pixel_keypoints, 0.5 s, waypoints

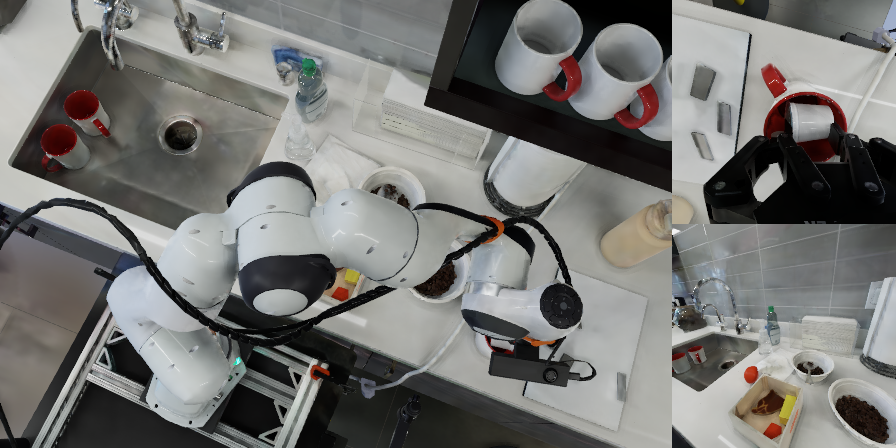R 338 224 1280, -1 30 95, -99 -16 4, 39. Camera 1401, 0 -29 -96

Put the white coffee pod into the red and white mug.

R683656516672669515662666514
